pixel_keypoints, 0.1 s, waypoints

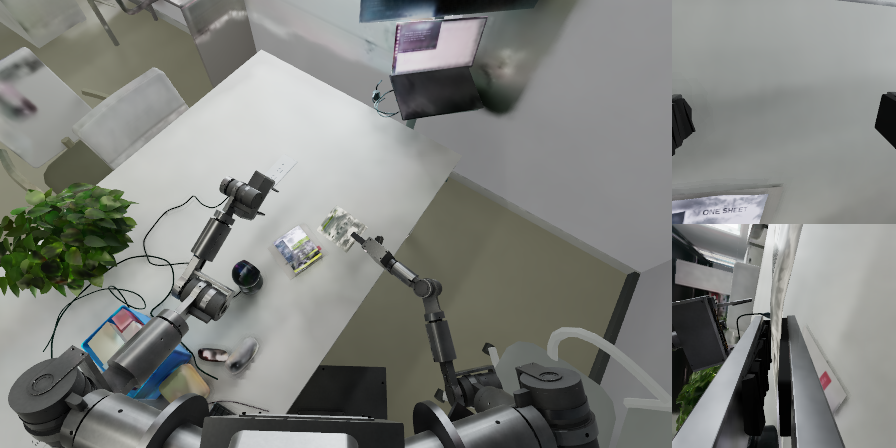R 68 43 1316, -67 -52 52, 36 38 85, 5. L -256 -84 1419, 23 10 97, 52 -86 -3, 96. Camera 1321, 1 -44 -90

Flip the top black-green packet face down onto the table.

R539537519517516541518520531 L419459499
